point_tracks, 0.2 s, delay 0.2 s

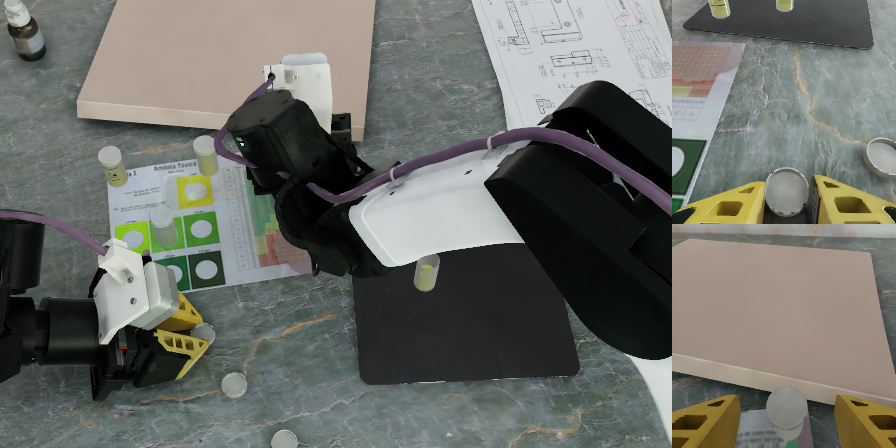R -41 -96 848, -12 -49 86, 99 -10 9, 47. L -130 99 770, 86 7 50, 25 81 -54, 22. Camera 711, 1 -55 -83
0: (305.9, 182.1, 0.744)
1: (261.3, 130.9, 0.845)
2: (328.0, 125.1, 0.851)
10: (57.7, 332.7, 0.710)
11: (196.8, 353.4, 0.759)
12: (189.7, 313.3, 0.781)

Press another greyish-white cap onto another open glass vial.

0: (347.0, 177.5, 0.676)
1: (277.7, 131.4, 0.773)
2: (348.2, 116.1, 0.784)
10: (53.7, 325.0, 0.700)
11: (193.1, 335.9, 0.754)
12: (189.6, 316.5, 0.765)
